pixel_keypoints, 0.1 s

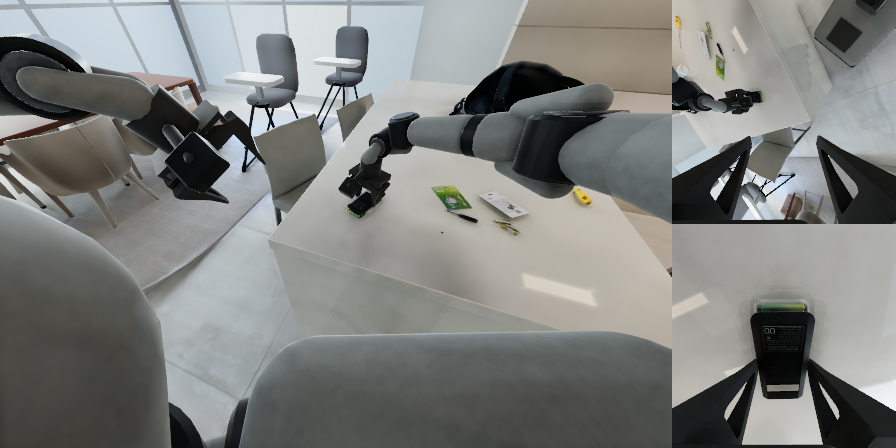R 93 -79 686, 0 68 73, -75 -48 45, 58. L -147 -71 346, 44 41 80, -69 73 0, 79. Base. Camera 459, 0 -71 -71

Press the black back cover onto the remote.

R534411499538471502520456496 L321338499382467500428394499 B500500500
